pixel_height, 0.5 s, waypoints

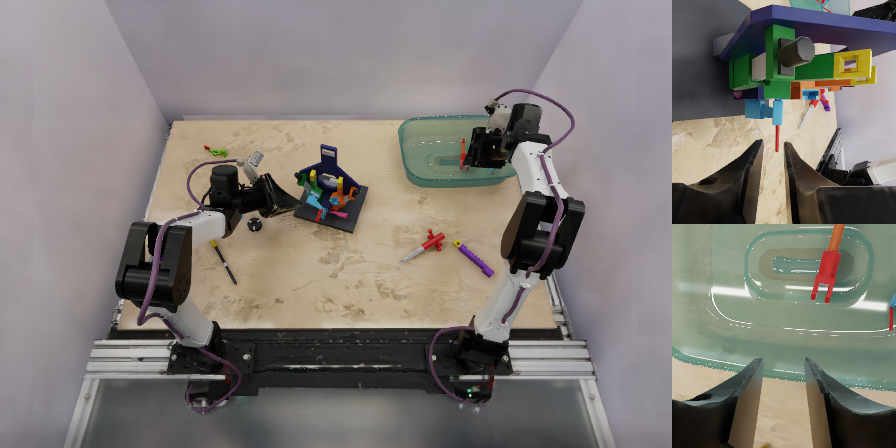R 376 823 652, -21 75 63, 98 19 9, 36. L -103 834 523, 81 34 48, 47 -87 -17, 18. Camera 954, 0 87 48, 100 0 0

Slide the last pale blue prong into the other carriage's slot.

R494154122501517486501 L296204118499500500499
